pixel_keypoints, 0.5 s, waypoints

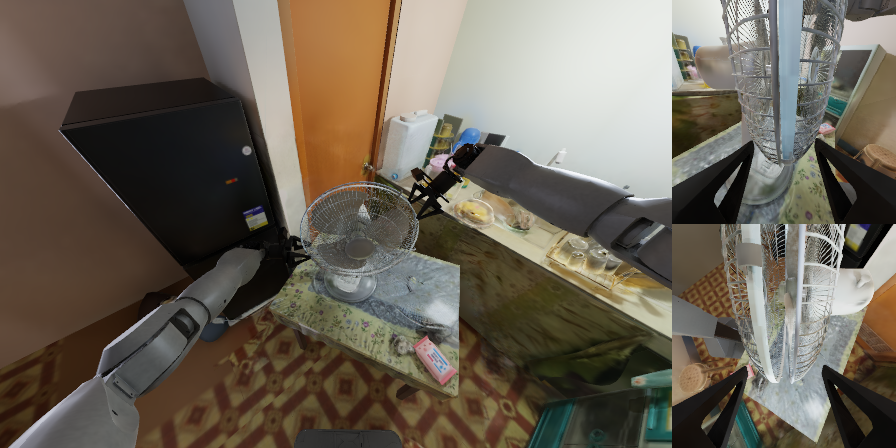R 268 -51 714, -60 67 44, -4 -57 82, 89. L -109 105 817, 100 0 6, 5 59 -80, 73. Base. Camera 949, 0 -71 -70

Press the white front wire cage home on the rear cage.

R604445513581498507570470517 L441541500472547521473533481 B500500500
